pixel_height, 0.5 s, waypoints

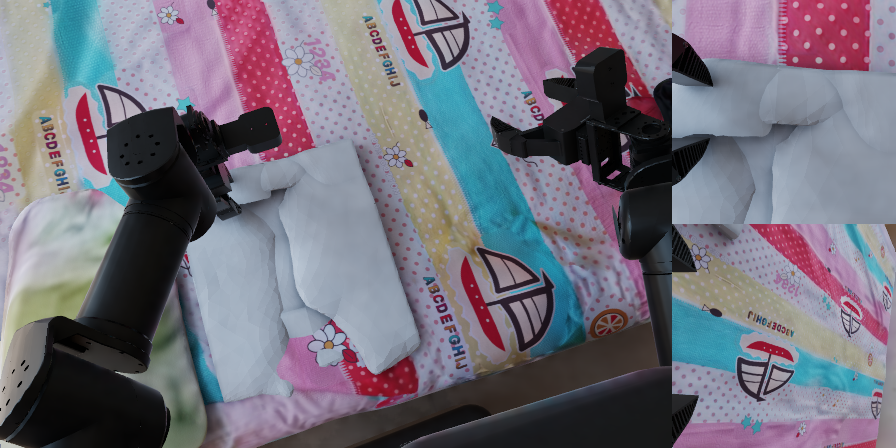R 256 766 431, -48 59 65, 81 1 59, 94. L -172 885 331, 12 99 4, 32 0 -95, 43. Camera 929, 0 95 31, 100 0 0

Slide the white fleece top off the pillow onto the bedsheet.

L231200030501500500501
